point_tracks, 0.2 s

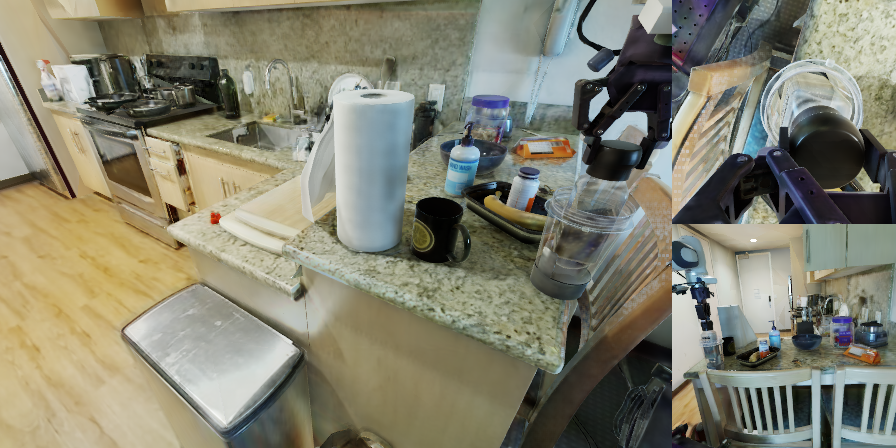R 369 -86 431, 2 86 51, -95 -15 28, 53. Camera 381, -2 -85 -52
0: (657.9, 58.0, 0.370)
1: (647.1, 161.8, 0.421)
2: (581.8, 156.7, 0.442)

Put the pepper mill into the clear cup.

0: (657.1, 56.3, 0.370)
1: (662.7, 161.5, 0.416)
2: (566.7, 154.4, 0.446)
